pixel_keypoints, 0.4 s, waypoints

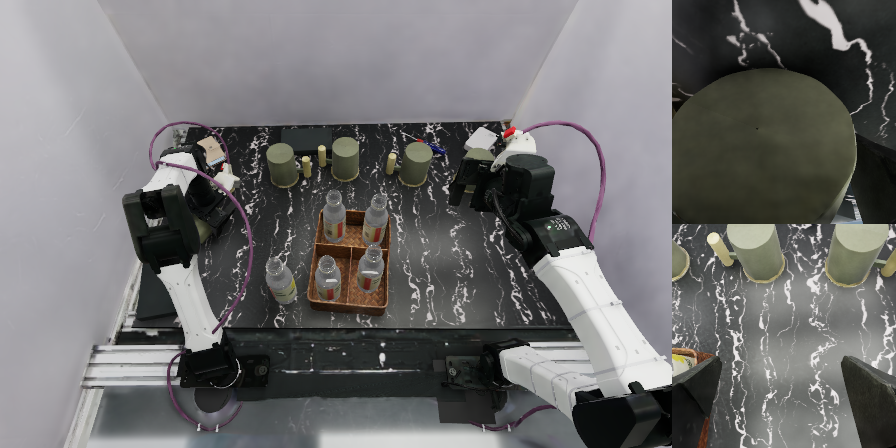R 300 -80 733, -2 -53 85, 100 6 6, 90. L -369 2 965, -1 51 86, 86 44 -25, 90. Camera 853, -1 -50 -86

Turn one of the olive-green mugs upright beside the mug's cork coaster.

R660487500 L344480457382507488348473470
